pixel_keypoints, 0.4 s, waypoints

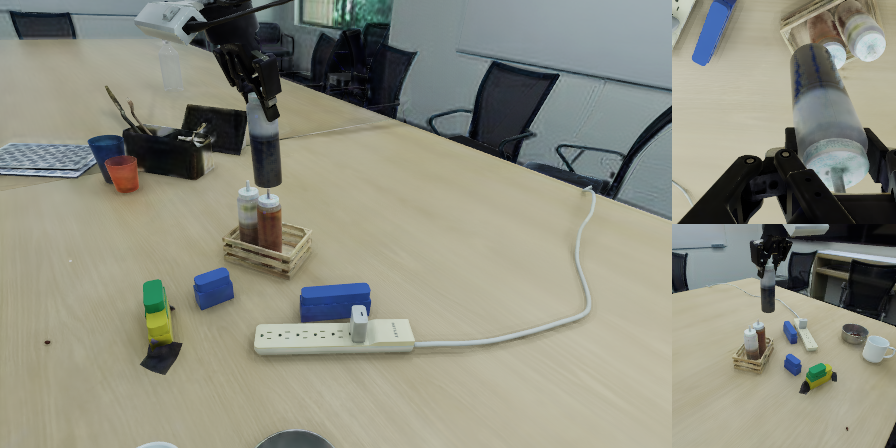R -117 -183 593, 20 70 69, -66 -42 62, 49. Camera 502, 6 -85 -53

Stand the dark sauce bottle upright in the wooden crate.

R446218586469331597459324552
